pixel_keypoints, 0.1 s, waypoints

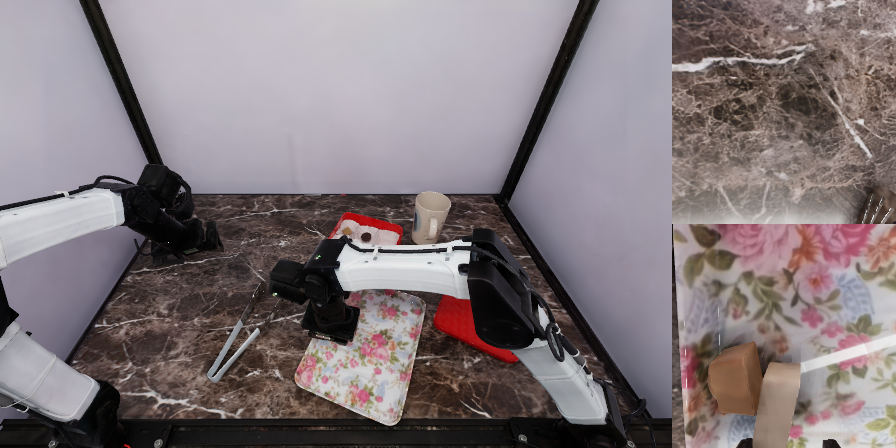R -4 237 679, 7 67 74, 96 16 -24, 32. L -313 67 741, 19 43 88, 96 -28 -6, 95. Camera 658, 0 -76 -65

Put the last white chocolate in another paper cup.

R492626513486662510506671514 L331511500
